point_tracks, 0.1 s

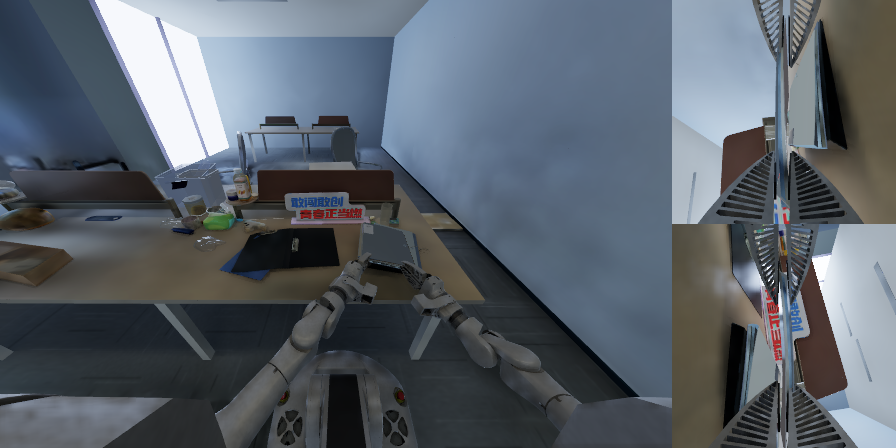R 274 165 762, -38 -50 78, 14 -86 -48, 9. L 131 136 768, 50 -36 79, -13 87 48, 15. Base. Camera 636, 0 -84 -55
0: (425.9, 287.2, 0.668)
1: (402.5, 267.4, 0.768)
2: (404.7, 262.0, 0.755)
10: (355.6, 273.9, 0.674)
11: (367.0, 260.6, 0.777)
12: (368.9, 253.9, 0.760)
base: (0.000, 0.000, 0.000)

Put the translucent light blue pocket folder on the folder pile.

0: (429.6, 286.0, 0.676)
1: (406.8, 265.5, 0.775)
2: (408.4, 261.8, 0.765)
10: (360.4, 271.1, 0.684)
11: (371.9, 257.4, 0.783)
12: (373.0, 253.6, 0.774)
